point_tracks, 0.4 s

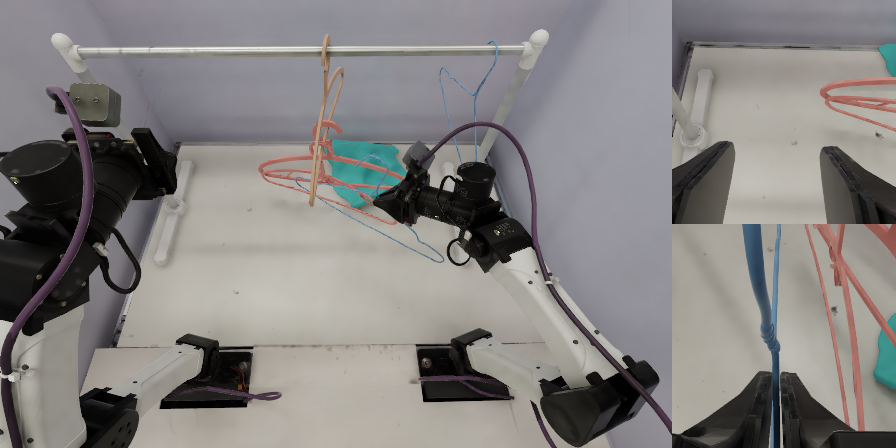R 92 -51 661, -84 -31 44, 51 -73 46, 4. L -289 -106 501, -3 -74 67, 100 -1 3, 44. Camera 851, 2 -52 -86
0: (436.9, 216.8, 0.608)
1: (377.8, 203.3, 0.656)
2: (382.9, 195.4, 0.667)
10: (120.1, 210.9, 0.421)
11: (173.4, 156.7, 0.502)
12: (132.1, 156.9, 0.500)

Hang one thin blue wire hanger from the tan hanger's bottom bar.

0: (417.6, 207.5, 0.645)
1: (361.2, 198.0, 0.685)
2: (364.7, 191.3, 0.694)
10: (119.9, 210.9, 0.421)
11: (173.1, 156.7, 0.502)
12: (132.3, 156.8, 0.500)
